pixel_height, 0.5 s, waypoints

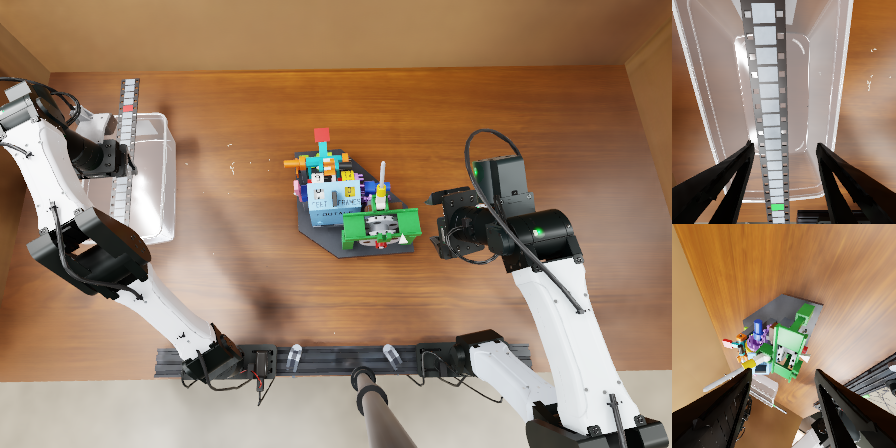R 176 664 219, -33 87 35, 17 42 -89, 65. L -471 739 356, 3 99 15, 100 -4 6, 66. Camera 894, -1 95 30, 100 1 0

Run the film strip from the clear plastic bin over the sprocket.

R438216246483520503501 L110168155498496504501
